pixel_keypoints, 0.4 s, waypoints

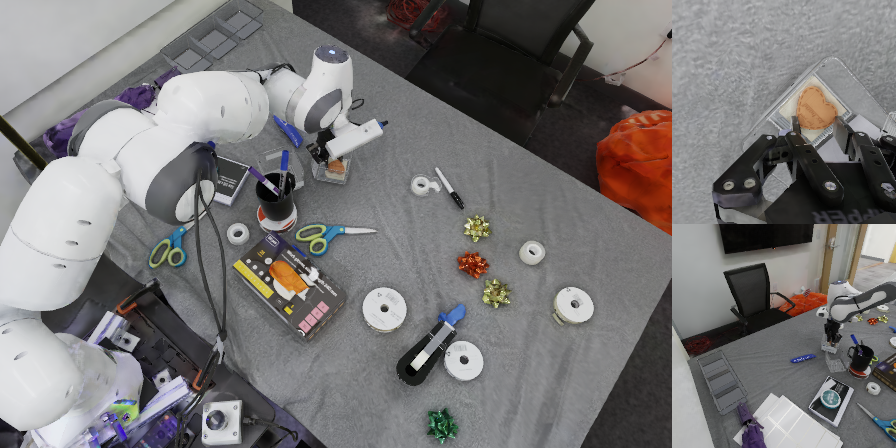R -9 -166 1217, 0 51 86, -85 45 -26, 41. Camera 1052, 0 -45 -89

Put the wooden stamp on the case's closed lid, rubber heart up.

R489314425494366427487371435
